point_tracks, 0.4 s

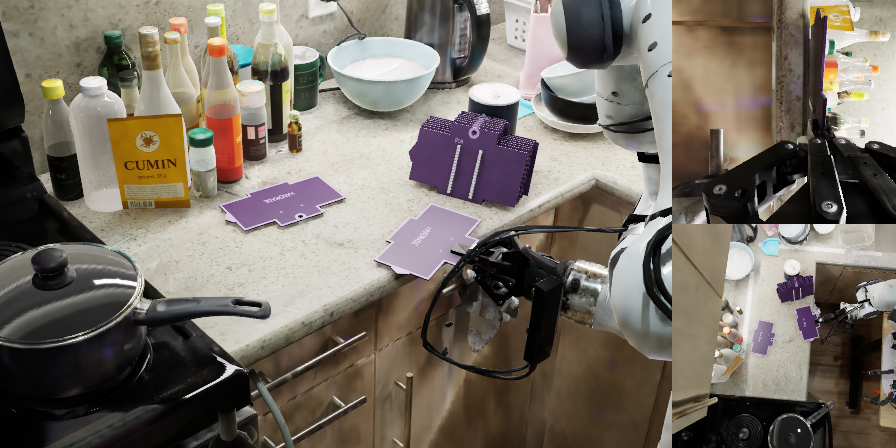R 186 43 1354, -86 -28 43, 0 -84 -54, 3. Camera 764, 0 -84 -54
0: (536.6, 277.0, 1.301)
1: (459.5, 259.2, 1.360)
2: (460.6, 246.3, 1.347)

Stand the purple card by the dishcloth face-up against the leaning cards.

0: (541.8, 250.8, 1.277)
1: (463.5, 232.9, 1.336)
2: (464.5, 221.4, 1.325)
